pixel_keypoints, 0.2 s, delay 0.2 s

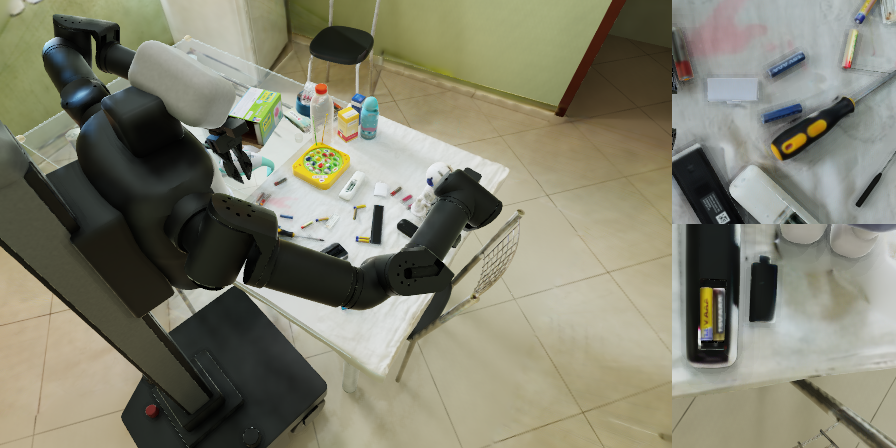R 301 42 1206, 18 37 91, 77 53 -36, 46. L -279 -138 1285, 29 75 59, -67 60 -44, 18. Camera 1090, 1 -60 -80

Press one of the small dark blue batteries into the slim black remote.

R607499500593512501615532499 L420394530424447534435441528
